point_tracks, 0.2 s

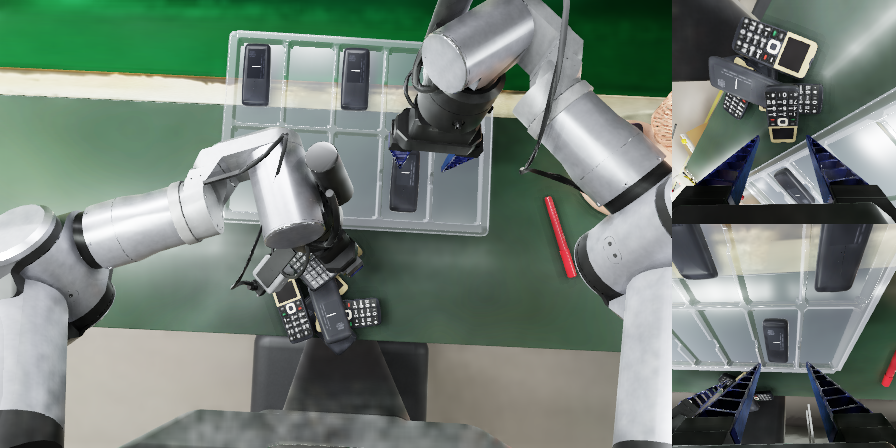R 137 -94 784, -8 29 95, 99 8 6, 67. L -1 43 798, 17 33 93, -64 -68 36, 70. Camera 854, 0 -5 -100
0: (444.8, 128.2, 0.670)
1: (395.4, 161.8, 0.781)
2: (449.8, 166.7, 0.787)
10: (320.9, 226.2, 0.687)
11: (317.7, 231.5, 0.814)
12: (353.8, 270.9, 0.782)

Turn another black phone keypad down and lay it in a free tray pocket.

0: (453.9, 126.9, 0.658)
1: (401.7, 161.3, 0.769)
2: (457.7, 166.2, 0.775)
10: (321.2, 229.3, 0.697)
11: (318.0, 234.5, 0.824)
12: (353.5, 273.1, 0.792)
